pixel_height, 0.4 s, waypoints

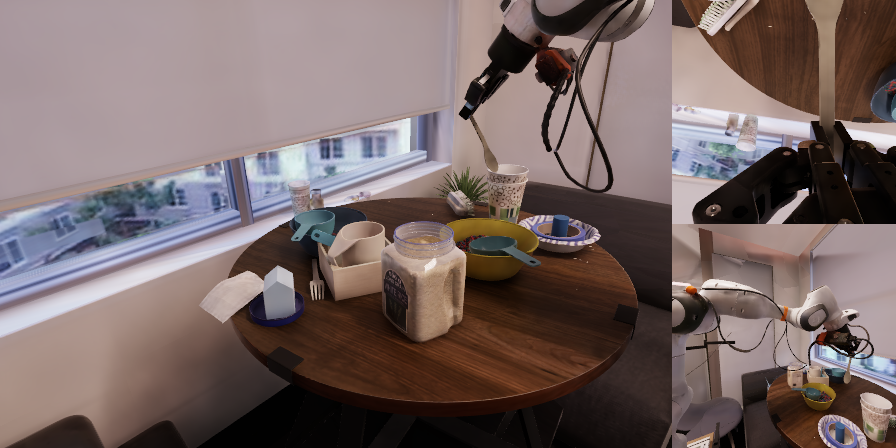R 262 116 840, -40 80 46, -66 10 -75, 10. Camera 393, -3 38 93, 100 7 0

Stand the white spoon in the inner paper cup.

R495098295513537521490
